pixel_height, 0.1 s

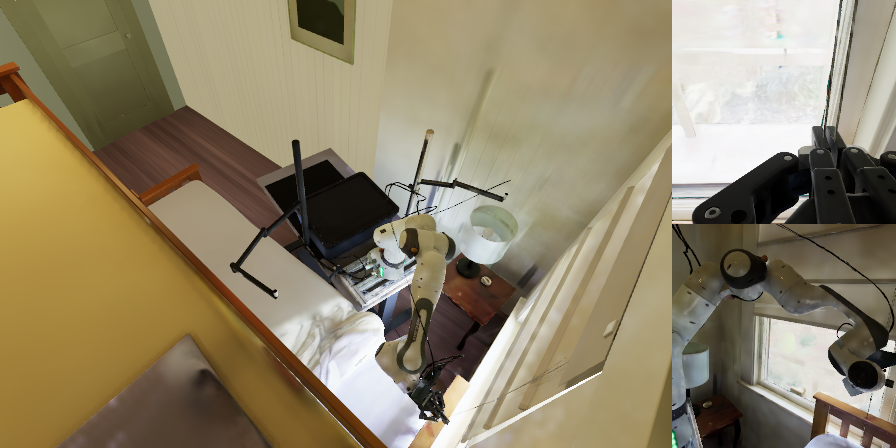R 398 1460 268, 69 37 -62, -66 -1 -75, 6. Camera 1741, 0 78 63, 100 0 0

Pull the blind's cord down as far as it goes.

R441421231501502500494
